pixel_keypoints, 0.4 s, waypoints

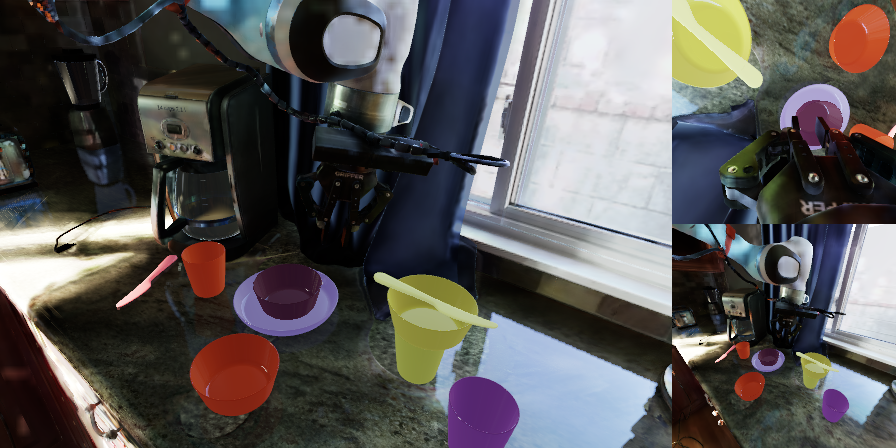R -1 17 609, -17 87 47, -98 -11 -15, 27. Camera 481, 1 -88 -47

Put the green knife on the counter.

R575403391578525417548541373
